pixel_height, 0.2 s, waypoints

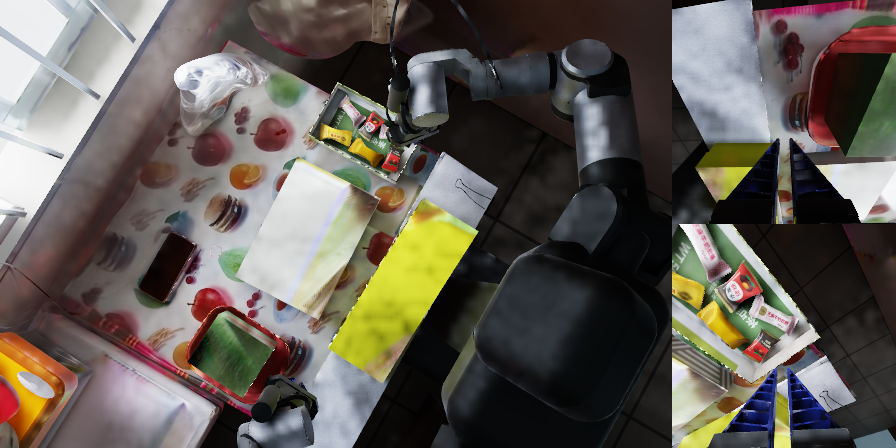R 175 1215 275, 0 100 -7, 93 3 38, 14. L -91 1194 -277, 3 100 4, -85 0 53, 15. Camera 1302, 0 100 7, 100 0 0

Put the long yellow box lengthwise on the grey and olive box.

R422158091497524500497 L312382111503501498496
